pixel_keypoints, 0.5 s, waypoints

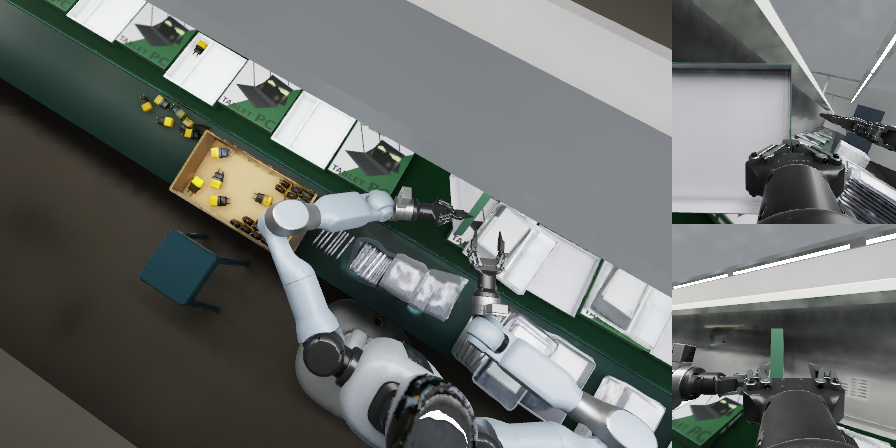R 454 26 1037, 12 -97 21, 99 11 -2, 68. L 431 -26 1111, 99 12 -2, -11 86 -49, 2. Camera 1368, 0 -19 -98

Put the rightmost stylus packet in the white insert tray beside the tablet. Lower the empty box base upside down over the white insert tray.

R644542492629480492661486492 L596482500634490502633486498
